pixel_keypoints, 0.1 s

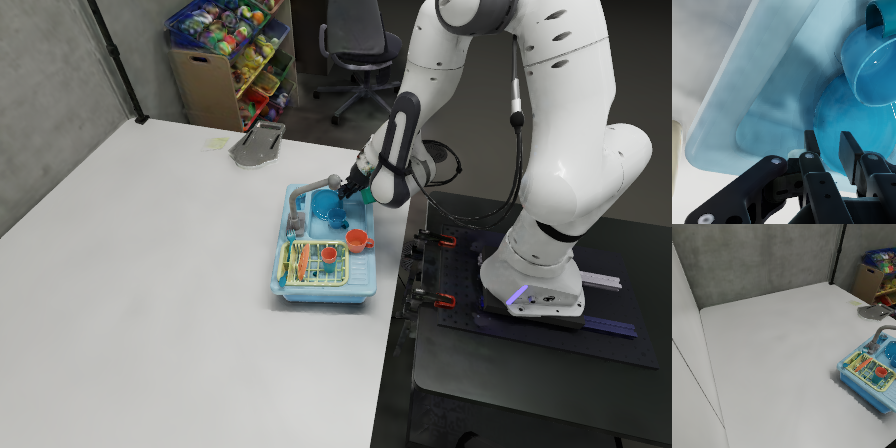R 26 -88 1129, -39 41 83, -83 22 -50, 23. Camera 908, 0 -65 -76

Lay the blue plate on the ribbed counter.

R522432518512460518499465514
